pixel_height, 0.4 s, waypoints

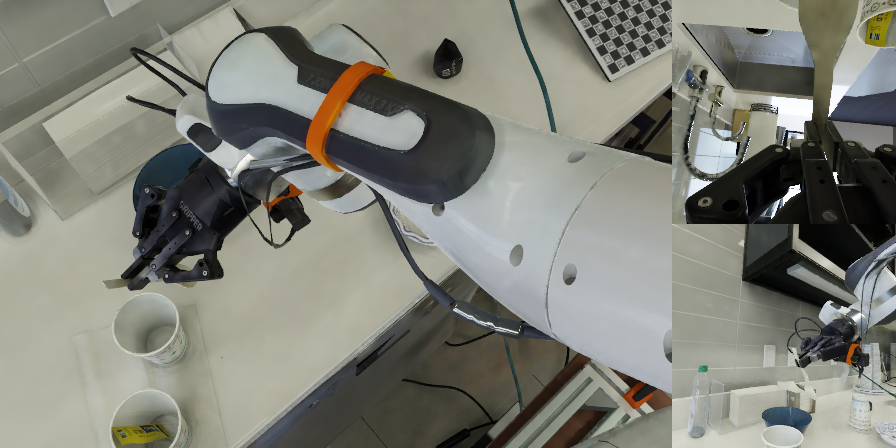R -217 609 241, -71 53 -46, 60 11 -79, 11. Camera 882, 0 89 45, 100 0 0

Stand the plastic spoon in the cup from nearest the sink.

R089294259477512513490
